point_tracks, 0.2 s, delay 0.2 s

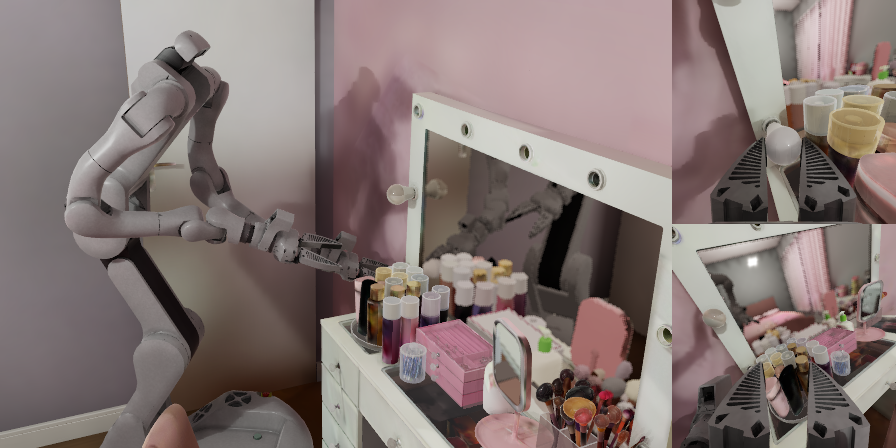R 1 89 1928, 95 26 18, -2 63 -77, 79. L 172 162 2156, 95 28 14, -1 47 -88, 64. Camera 1013, 0 -94 -34
0: (294.4, 245.2, 1.906)
1: (336.7, 244.6, 1.966)
2: (335.8, 268.6, 1.890)
10: (355.1, 266.0, 2.139)
11: (392.8, 284.3, 2.118)
12: (391.2, 269.5, 2.193)

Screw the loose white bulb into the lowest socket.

0: (294.4, 245.2, 1.906)
1: (336.7, 244.4, 1.967)
2: (335.8, 268.7, 1.890)
10: (356.6, 263.9, 2.131)
11: (393.0, 284.4, 2.125)
12: (392.3, 266.9, 2.187)
